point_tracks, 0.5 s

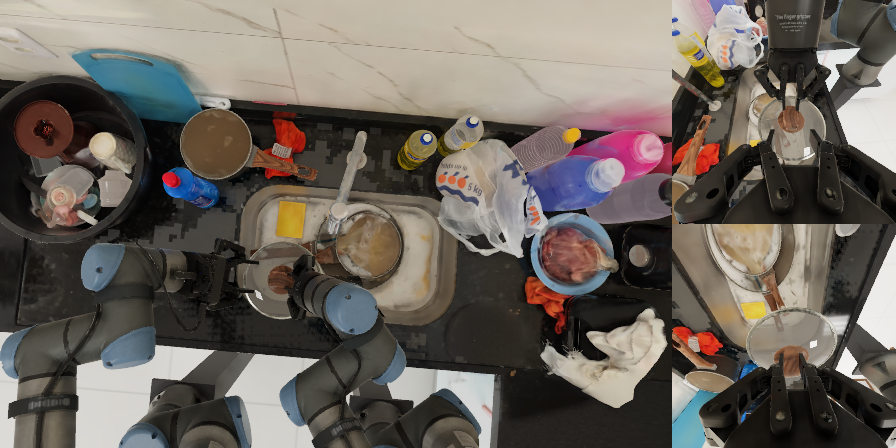R -100 127 986, -42 -3 91, -17 98 -5, 24. L -179 110 937, 63 14 76, -17 99 -5, 55. Camera 1331, 0 -5 -100
0: (310.9, 290.4, 0.877)
1: (292.7, 271.6, 0.987)
2: (289.1, 291.5, 0.985)
10: (201.3, 273.0, 0.845)
11: (247.5, 294.0, 0.935)
12: (253.7, 258.8, 0.939)

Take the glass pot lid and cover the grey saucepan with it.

0: (310.5, 290.2, 0.878)
1: (291.3, 276.8, 0.987)
2: (289.7, 285.8, 0.986)
10: (211.5, 273.4, 0.864)
11: (255.9, 293.9, 0.954)
12: (262.0, 259.4, 0.957)
